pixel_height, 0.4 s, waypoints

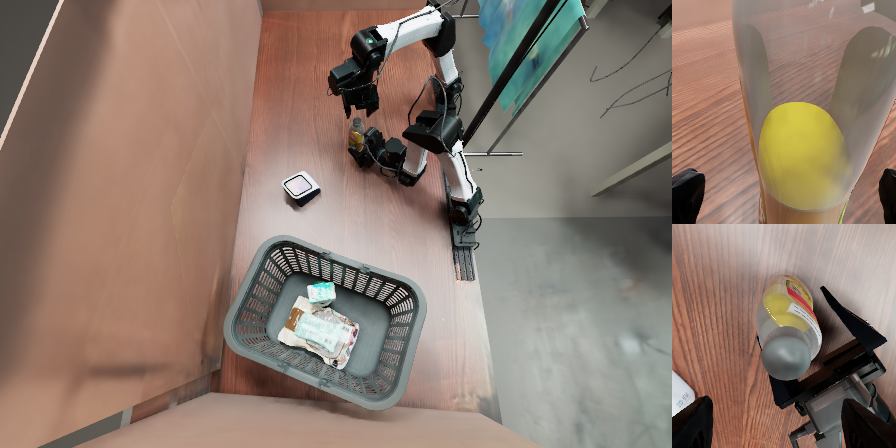R 61 870 700, -3 100 -2, 99 3 13, 61. L 72 1023 693, -72 23 66, 67 -1 74, 80. Camera 1072, -1 94 35, 100 1 0

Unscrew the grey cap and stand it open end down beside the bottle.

R358114201501500500499 L359142052500500501499
